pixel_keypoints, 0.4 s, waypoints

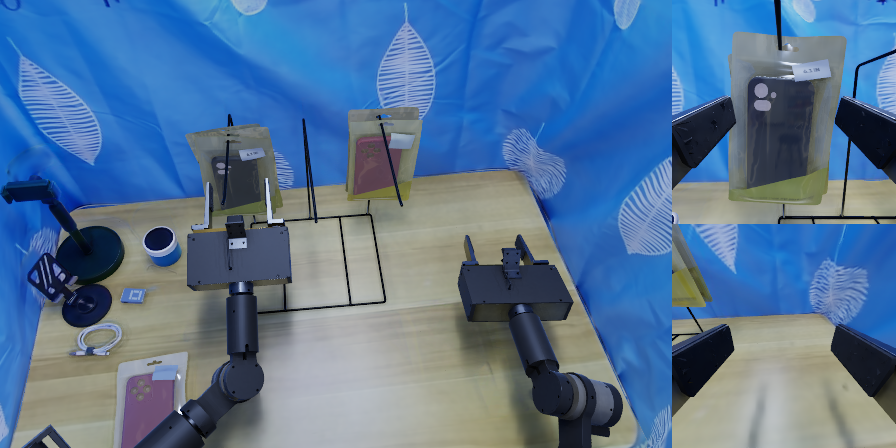R 284 37 912, -2 -63 77, 100 -1 1, 85. L -161 -56 838, -9 -95 31, 100 -7 5, 86. Camera 867, 0 -58 -81

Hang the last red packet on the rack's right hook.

R676604500625531500686530500 L373558437386443454323472444
